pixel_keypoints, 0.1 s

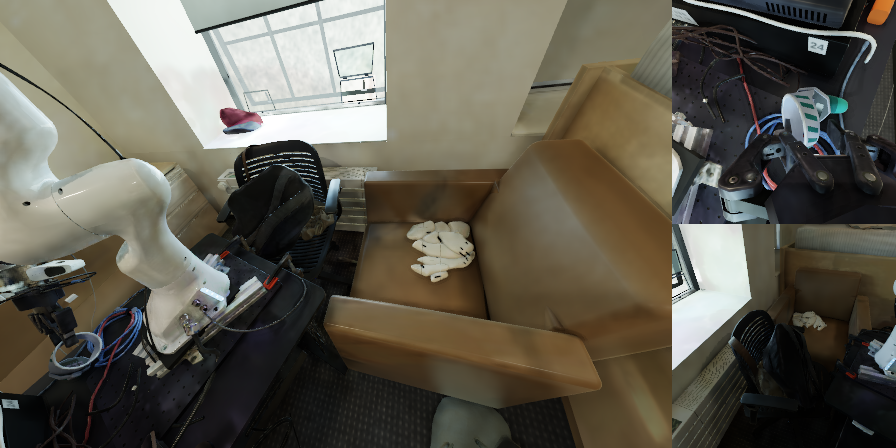R -703 307 555, 23 95 19, -93 16 32, 52. Camera 543, -18 -68 -71

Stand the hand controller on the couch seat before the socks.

R200596509232654498214661490
